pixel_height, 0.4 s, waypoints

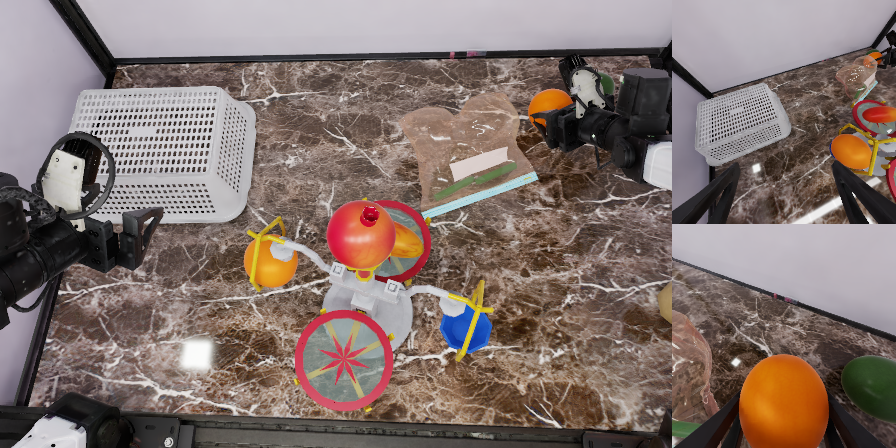R 327 787 561, -40 56 73, 89 4 45, 65. L -306 559 288, 31 59 74, 92 0 -39, 93. Camera 850, -7 91 41, 100 7 0

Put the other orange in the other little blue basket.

R571149119484476510489 L124203291500500500501
